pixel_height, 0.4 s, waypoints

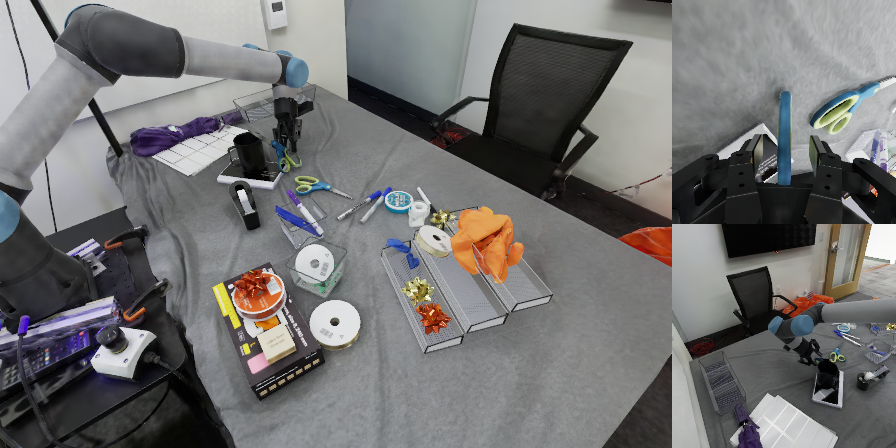R -184 566 961, 2 74 -67, 69 -50 -52, 42. Camera 624, -4 68 73, 100 6 0

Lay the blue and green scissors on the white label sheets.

R288151060500500500496
